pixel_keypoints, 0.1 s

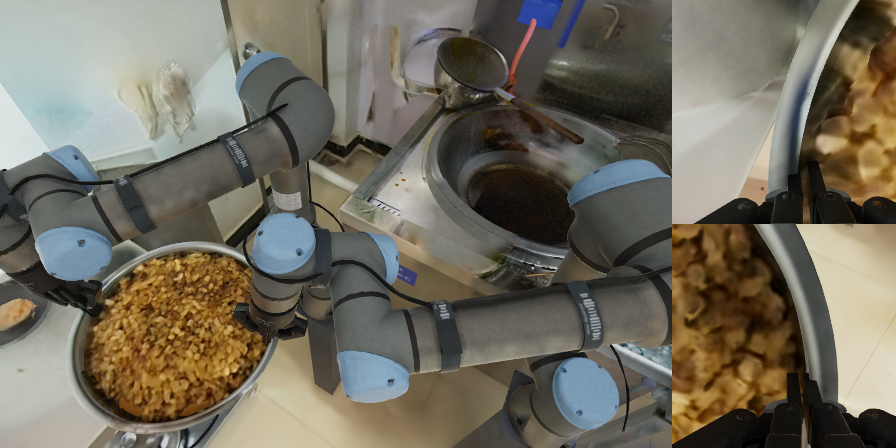R -126 209 718, -20 61 76, 96 27 4, 4. L -466 164 742, 15 66 73, 98 -2 -19, 6. Camera 963, 0 -63 -77

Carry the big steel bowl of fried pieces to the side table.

R428629507420669506430673506 L213576515260628514251628512
